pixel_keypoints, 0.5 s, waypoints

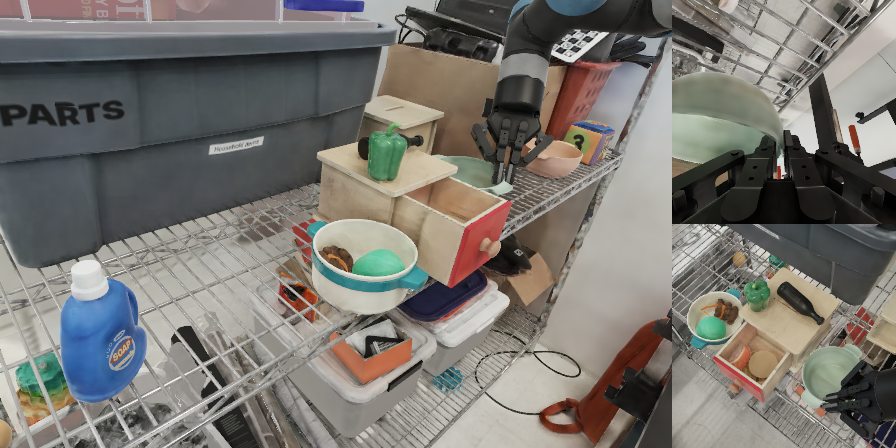R 267 -76 697, -24 96 -15, 96 21 -19, 6. Camera 346, 9 -85 -51

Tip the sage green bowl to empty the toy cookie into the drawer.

R680338521658433511670438513
